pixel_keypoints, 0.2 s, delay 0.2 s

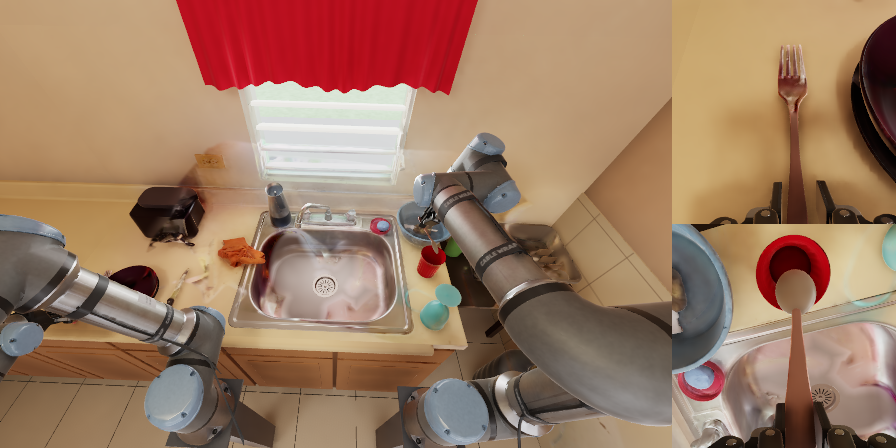R 286 -7 881, -26 59 76, -28 71 -65, 22. L -884 294 915, 2 4 100, 100 5 -2, 26. Camera 911, 1 -67 -74

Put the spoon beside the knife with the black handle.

R602462495582495487581502504 L193621443244607448234605452
